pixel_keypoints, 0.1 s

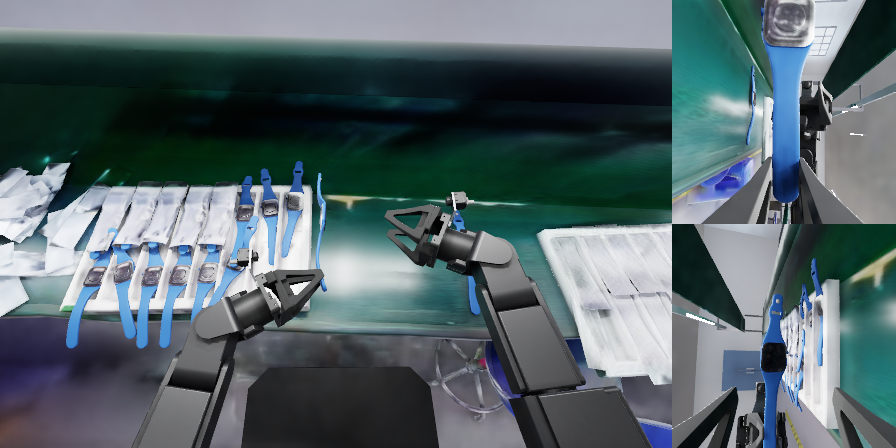R 104 4 548, -87 -33 38, 20 46 86, 72. L -33 91 504, 86 -40 32, 8 -51 -86, 19. Base. Camera 625, 1 -50 -87

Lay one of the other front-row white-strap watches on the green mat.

R601550544542489508537526516 L424625535489571541488577508 B500500500
